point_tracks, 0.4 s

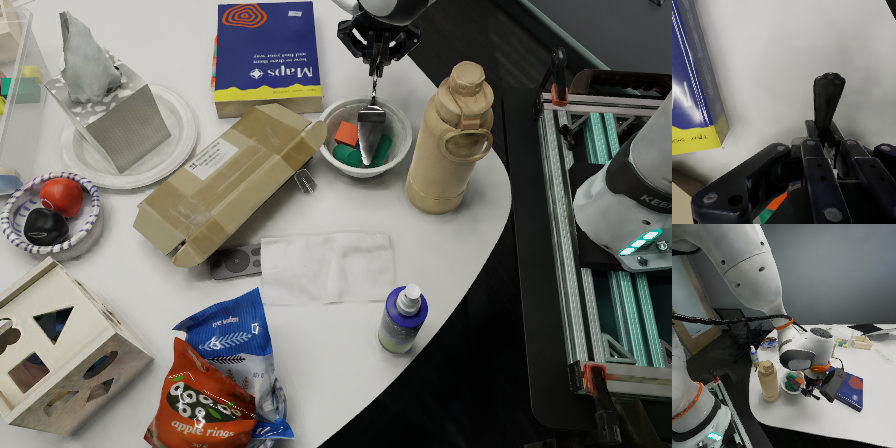R 67 -261 854, 1 46 89, 99 9 -5, 11. Camera 727, 0 -46 -89
0: (381.5, 7.7, 0.748)
1: (367.0, 66.9, 0.855)
2: (385.7, 68.3, 0.854)

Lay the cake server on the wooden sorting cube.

0: (379.7, -37.2, 0.691)
1: (367.4, 32.8, 0.798)
2: (380.2, 34.0, 0.796)
